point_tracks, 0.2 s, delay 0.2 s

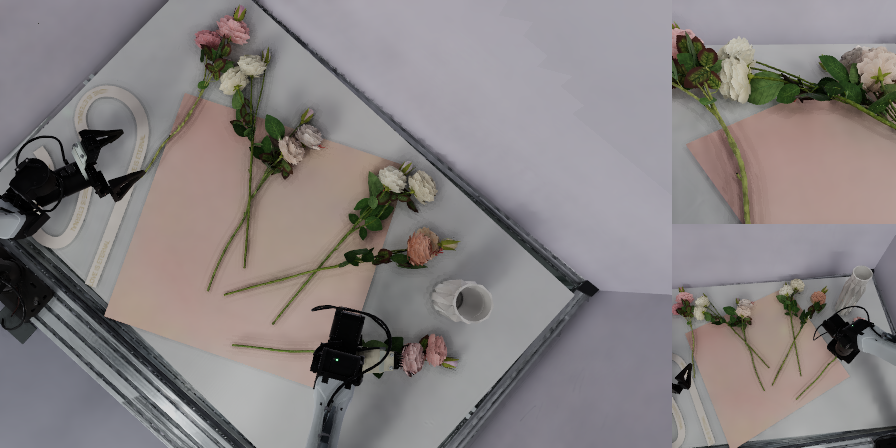R 33 274 1295, 17 13 98, 5 -99 12, 2. L -420 -142 1257, 85 -44 27, 50 85 -19, 95. Camera 1350, 0 -8 -100
0: (342.2, 360.1, 1.178)
1: (351.4, 360.5, 1.294)
2: (351.9, 349.9, 1.296)
10: (70.9, 178.9, 1.224)
11: (140.9, 177.5, 1.246)
12: (116.2, 130.7, 1.268)

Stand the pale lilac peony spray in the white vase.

0: (333.3, 371.3, 1.068)
1: (356.0, 359.5, 1.181)
2: (355.6, 349.1, 1.180)
10: (70.9, 178.9, 1.224)
11: (140.9, 177.5, 1.246)
12: (116.2, 130.7, 1.267)
